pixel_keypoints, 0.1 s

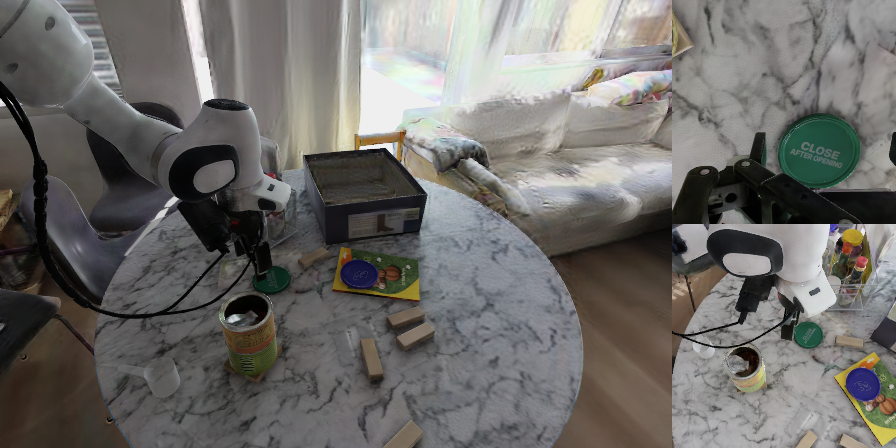R -178 91 772, -4 81 59, -60 -49 64, 90. Camera 592, 1 -82 -58

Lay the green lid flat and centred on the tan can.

R415504542434594535412552537
